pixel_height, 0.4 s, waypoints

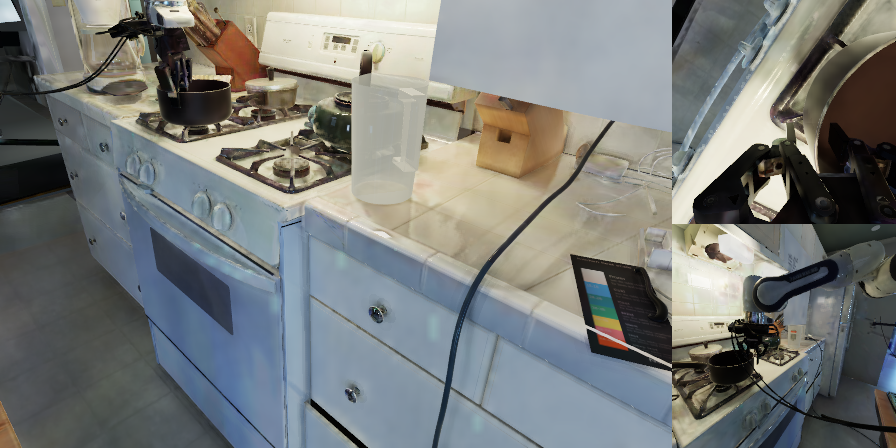R -374 273 1107, 0 100 1, 16 -1 99, 38. Camera 362, 1 48 88, 100 -2 0

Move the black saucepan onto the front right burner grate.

R180107074503500499462
